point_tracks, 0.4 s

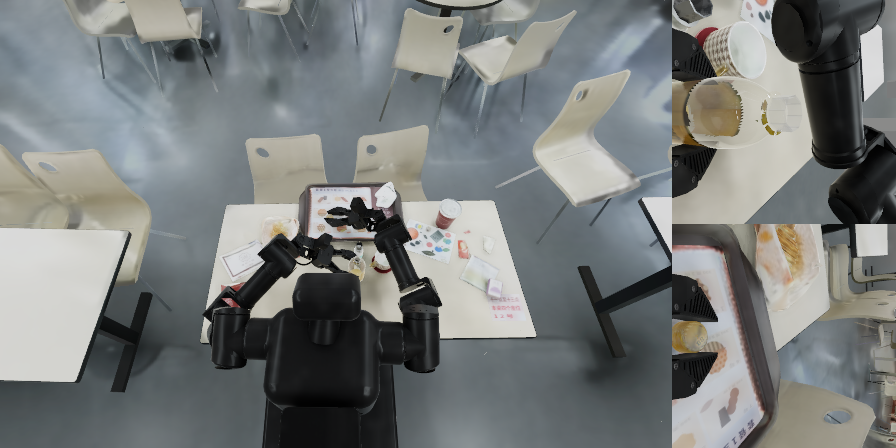R -29 -31 1516, -81 -4 58, 36 -82 45, 30. L 78 170 1341, 86 39 32, -21 86 -47, 55. Camera 1351, -1 -48 -88
0: (353.2, 217.5, 1.447)
1: (327.0, 221.5, 1.505)
2: (331.3, 211.9, 1.527)
10: (328.8, 258.1, 1.302)
11: (355.0, 278.9, 1.323)
12: (358.6, 260.5, 1.358)

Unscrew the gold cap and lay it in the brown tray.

0: (352.9, 218.3, 1.454)
1: (328.1, 219.3, 1.518)
2: (329.9, 215.5, 1.527)
10: (328.9, 258.9, 1.309)
11: (355.9, 274.5, 1.340)
12: (357.6, 266.2, 1.356)
